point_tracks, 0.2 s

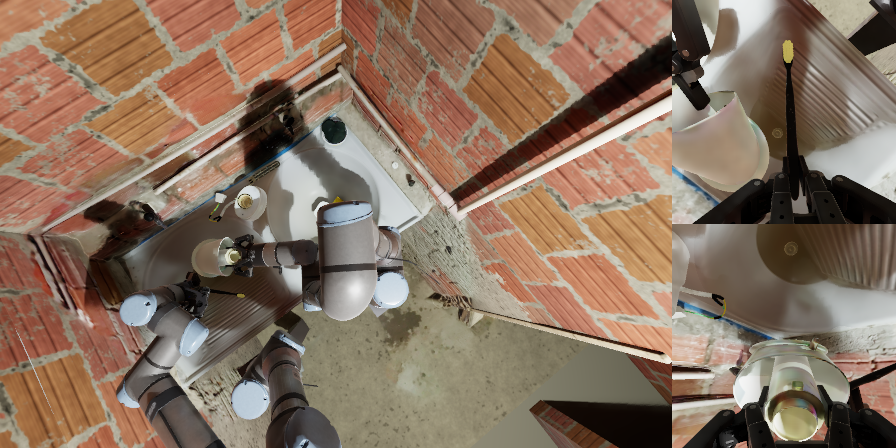R -367 114 980, -91 10 39, 4 99 -16, 57. L -460 221 954, -3 9 99, -21 97 -10, 14. Camera 1201, -1 -18 -98
0: (257.4, 255.1, 0.933)
1: (229.5, 245.9, 0.986)
2: (228.9, 268.3, 0.974)
10: (180.3, 295.4, 0.835)
11: (197.4, 294.9, 0.953)
12: (199.9, 284.9, 0.956)

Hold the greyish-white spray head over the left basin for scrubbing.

0: (257.3, 255.2, 0.933)
1: (229.3, 251.8, 0.983)
2: (229.0, 262.4, 0.977)
10: (191.3, 304.4, 0.741)
11: (194.7, 303.7, 0.849)
12: (199.0, 297.6, 0.855)
